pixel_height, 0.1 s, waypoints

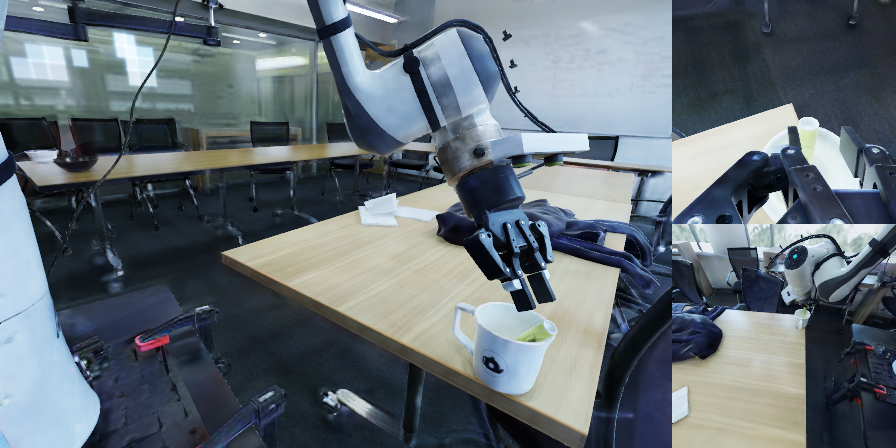R 247 210 373, 30 79 -53, -87 -1 -50, 37. Camera 345, 1 31 95, 100 -3 0

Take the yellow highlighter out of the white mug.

R542316115500502499501
